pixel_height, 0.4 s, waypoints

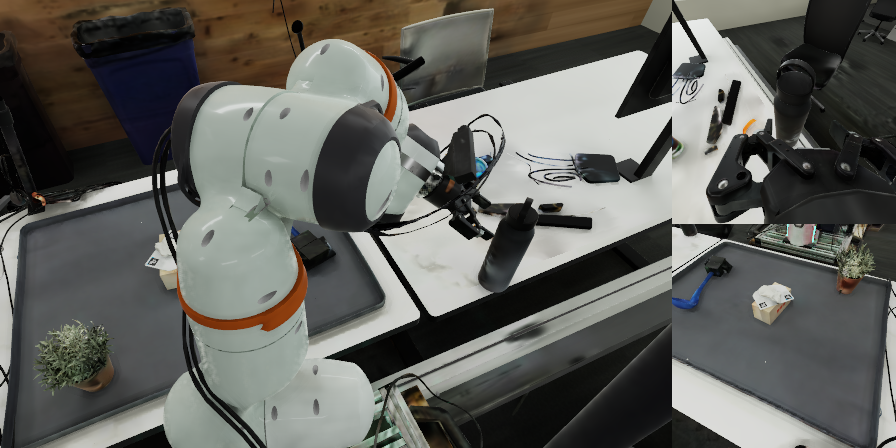R 318 674 616, 81 56 -15, -18 1 -98, 88. Camera 880, -1 74 67, 100 1 0

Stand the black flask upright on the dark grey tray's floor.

R486220200499497502501
